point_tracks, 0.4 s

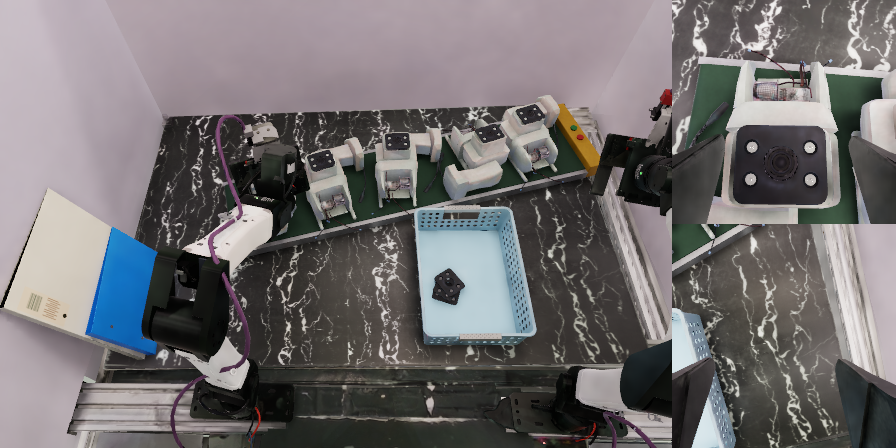R 506 -62 836, 23 -20 95, 96 21 -18, 89. L -143 -96 1046, -25 -46 85, 95 -30 12, 89. Camera 968, -5 -52 -85
0: (652.7, 198.7, 0.722)
1: (591.9, 182.3, 0.846)
2: (658.7, 194.5, 0.826)
10: (279.3, 203.1, 0.943)
11: (294.8, 173.0, 1.052)
12: (246.8, 187.3, 1.039)

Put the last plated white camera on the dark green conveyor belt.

0: (652.7, 198.6, 0.722)
1: (591.8, 182.3, 0.846)
2: (658.8, 194.6, 0.826)
10: (277.6, 201.4, 0.920)
11: (293.3, 172.1, 1.031)
12: (244.0, 186.6, 1.016)
